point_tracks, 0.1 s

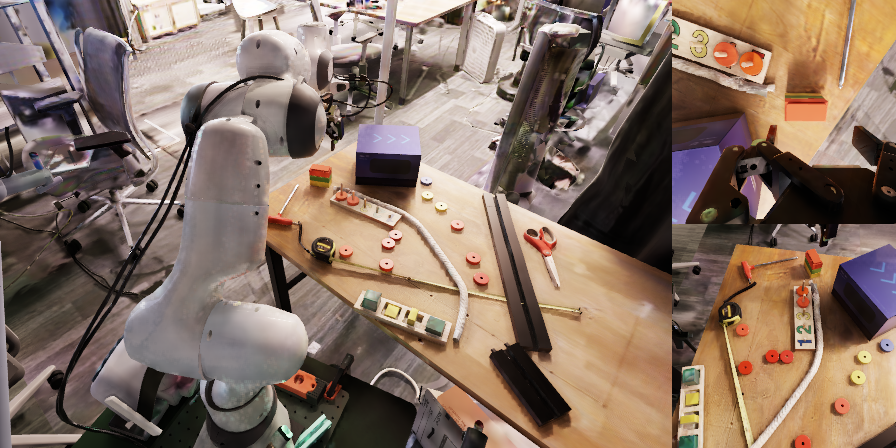R -49 -226 1195, 2 74 67, -97 -17 20, 76. Camera 781, -1 -73 -68
0: (317.6, 110.3, 1.114)
1: (335.1, 149.9, 1.185)
2: (304.1, 145.8, 1.204)

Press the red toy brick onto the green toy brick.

0: (317.6, 111.1, 1.117)
1: (334.8, 150.5, 1.188)
2: (303.9, 146.3, 1.208)
